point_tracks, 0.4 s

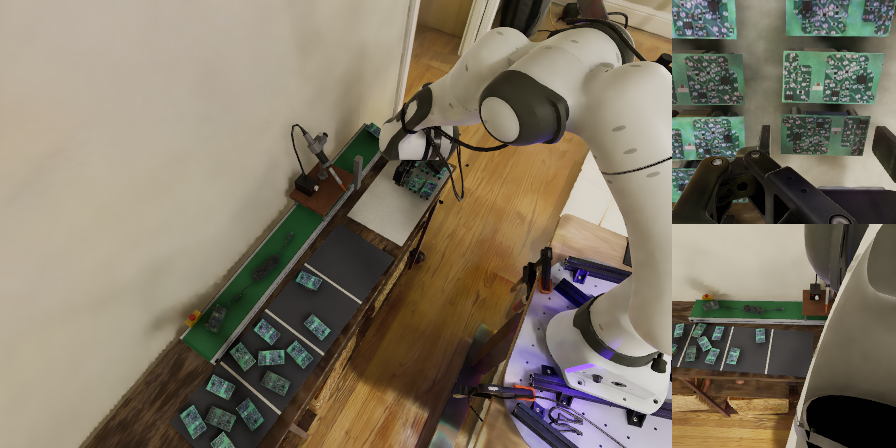R 211 -151 1214, -7 47 88, -56 71 -43, 76. Camera 993, 0 -51 -86
0: (413.7, 150.6, 1.108)
1: (411.7, 165.2, 1.234)
2: (396.7, 185.7, 1.193)

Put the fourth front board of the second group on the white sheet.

0: (414.9, 146.7, 1.076)
1: (412.7, 162.1, 1.202)
2: (397.4, 183.1, 1.161)
